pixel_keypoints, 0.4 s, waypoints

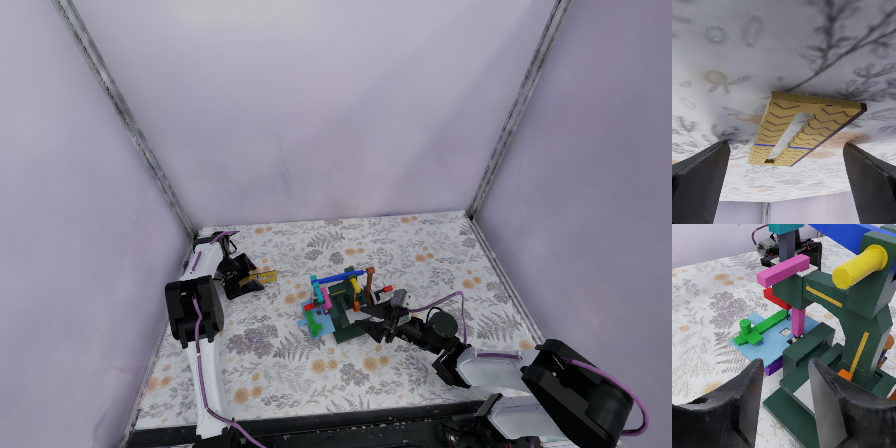R 67 236 753, -91 -34 23, 40 -67 62, 36. L -283 192 1029, 25 58 77, -46 -63 63, 87. Camera 879, -2 -70 -72

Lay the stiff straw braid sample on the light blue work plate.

R571666500521653497529621503 L403556498417570486423591511
